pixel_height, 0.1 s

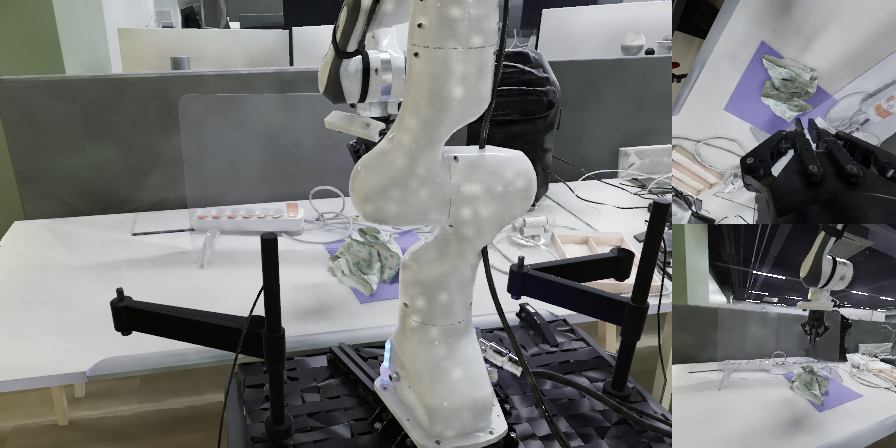R 82 459 1273, 0 100 10, -77 -6 63, 16. Camera 683, 0 40 91, 100 0 0

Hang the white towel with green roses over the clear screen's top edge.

R376193191492507509515
